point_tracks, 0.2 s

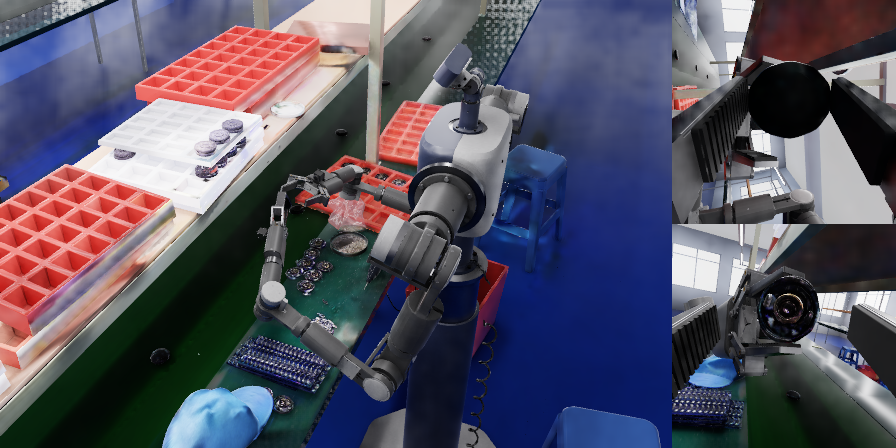R -116 -75 1868, -52 27 -81, -80 -48 36, 74. L -143 -58 1837, 8 -79 61, -4 -61 -79, 50. Camera 1289, 0 -83 -56
0: (317.4, 186.6, 1.965)
1: (307.1, 204.5, 1.851)
2: (280.3, 188.6, 1.885)
10: (277.2, 238.3, 1.764)
11: (281.6, 194.1, 1.809)
12: (284.3, 210.8, 1.865)

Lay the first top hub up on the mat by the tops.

0: (314.8, 187.1, 1.955)
1: (303.6, 204.8, 1.842)
2: (278.0, 189.5, 1.874)
10: (276.7, 238.8, 1.765)
11: (281.4, 196.5, 1.816)
12: (283.6, 209.7, 1.860)
